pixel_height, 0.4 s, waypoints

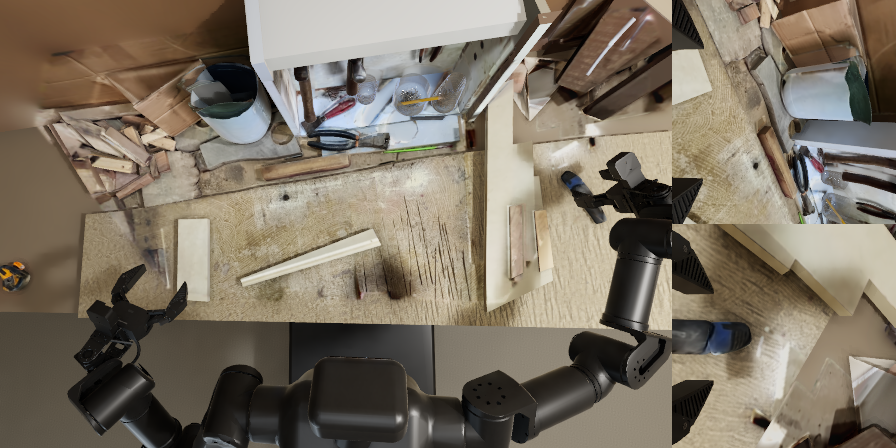R 599 1124 224, -15 93 35, 80 -9 59, 80. L -477 970 -5, 29 58 76, 93 1 -36, 108. Camera 1201, -7 99 11, 100 7 0

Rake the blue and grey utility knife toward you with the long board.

R594189068498505497499
